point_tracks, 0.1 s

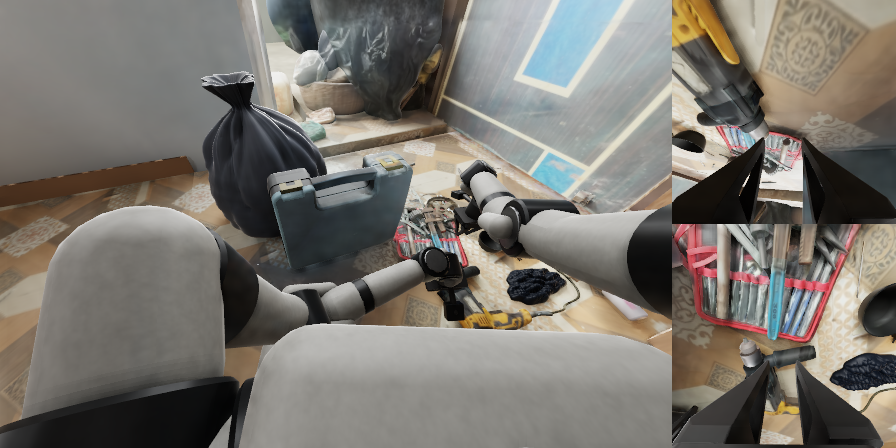R 423 27 759, 0 66 75, 99 -11 10, 28. L 294 172 674, 10 42 90, -99 9 7, 40. Base. Camera 733, 0 -69 -73
0: (479.4, 206.4, 0.669)
1: (455.5, 233.0, 0.757)
2: (469.0, 231.4, 0.762)
10: (448.9, 272.9, 0.565)
11: (424.5, 282.5, 0.676)
12: (445.1, 281.1, 0.672)
base: (0.000, 0.000, 0.000)

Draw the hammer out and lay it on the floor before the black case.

0: (479.3, 206.4, 0.670)
1: (455.6, 233.0, 0.757)
2: (468.9, 231.4, 0.762)
10: (449.0, 273.0, 0.565)
11: (424.7, 282.6, 0.676)
12: (445.1, 281.2, 0.672)
base: (0.009, 0.003, -0.004)
